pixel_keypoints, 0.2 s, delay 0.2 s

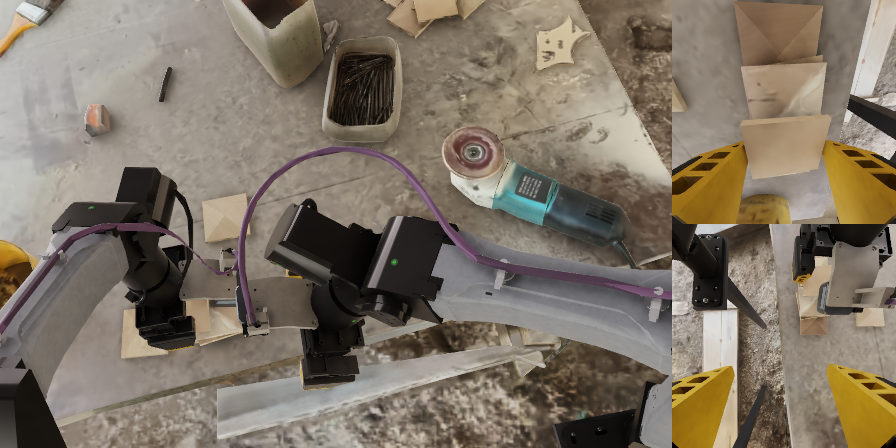R -39 120 720, -44 42 79, -16 -91 39, 93. L -206 115 846, 12 45 88, 14 87 -47, 67. Camera 849, -11 -39 -91

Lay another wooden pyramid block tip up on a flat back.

R513603500473730499460583501 L317581514350654524349608501
